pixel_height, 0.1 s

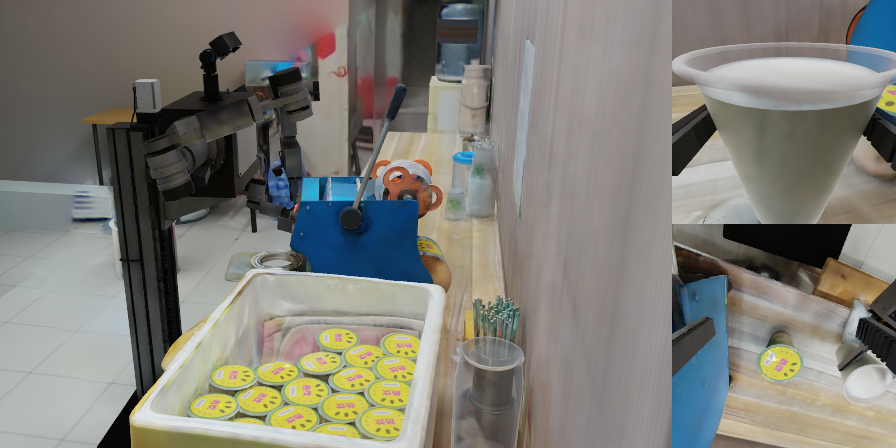R -119 599 1827, 5 100 1, -16 0 99, 92. L 7 738 1990, 91 10 -41, -42 2 -91, 74. Camera 870, 0 34 94, 100 0 0

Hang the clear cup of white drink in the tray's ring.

R294202271500500500501 L323228144499506502495
